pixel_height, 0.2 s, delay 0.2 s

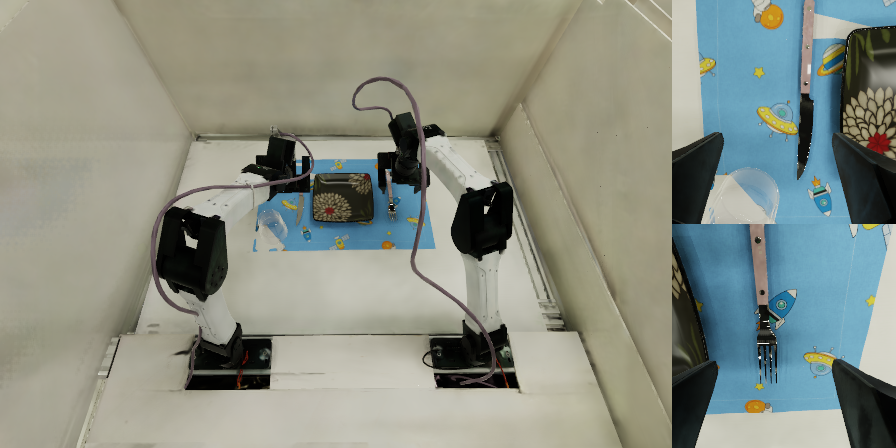R 198 762 571, 2 95 32, 100 -2 0, 93. L -143 739 569, -1 71 70, 100 1 1, 94. Camera 853, 0 86 50, 100 0 0

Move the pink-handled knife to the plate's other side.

R401184116504499501501 L288184113500500500501
